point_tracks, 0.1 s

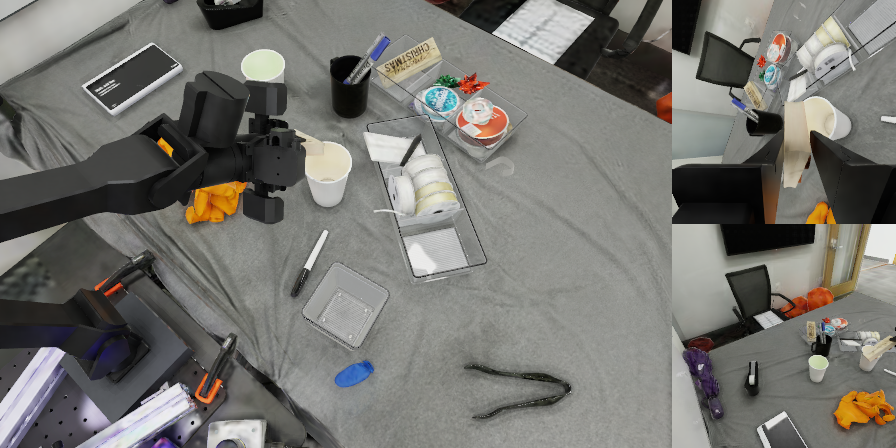R -56 -112 637, 60 -24 77, -7 94 34, 19. Camera 725, 0 -46 -89
0: (235.1, 158.1, 0.545)
1: (298.5, 135.0, 0.631)
2: (297.5, 161.6, 0.644)

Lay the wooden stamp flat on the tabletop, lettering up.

0: (227.2, 177.9, 0.568)
1: (288.3, 162.8, 0.660)
2: (283.4, 173.4, 0.670)
